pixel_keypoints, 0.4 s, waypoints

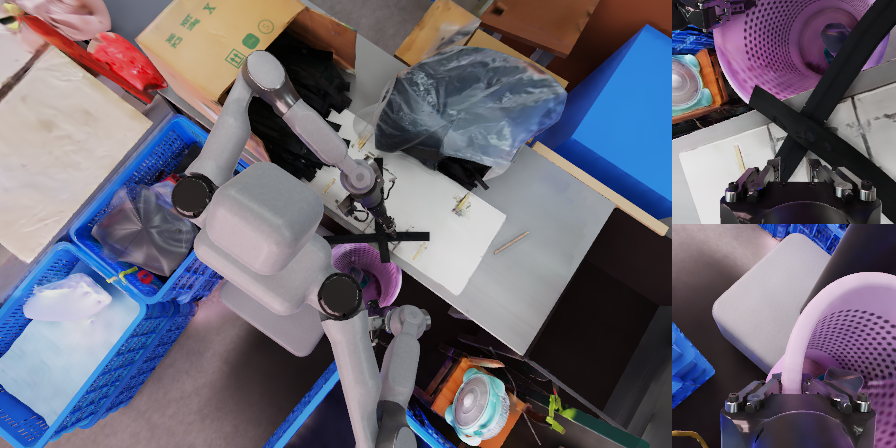R 81 291 1436, -38 7 92, -10 -99 3, 14. L 180 28 1367, 41 53 75, -45 -59 67, 26. Camera 1372, 0 -17 -98

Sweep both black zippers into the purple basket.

R541636500525633500524624500 L541485498549508501558524496
